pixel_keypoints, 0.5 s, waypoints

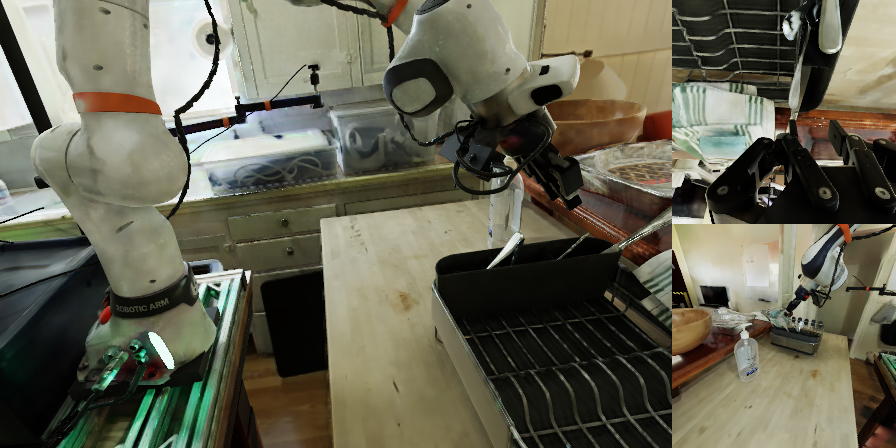R 347 -42 578, 64 68 36, -10 -39 91, 36. Camera 503, -11 -90 -43

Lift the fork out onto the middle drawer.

R643405530688502536666479539
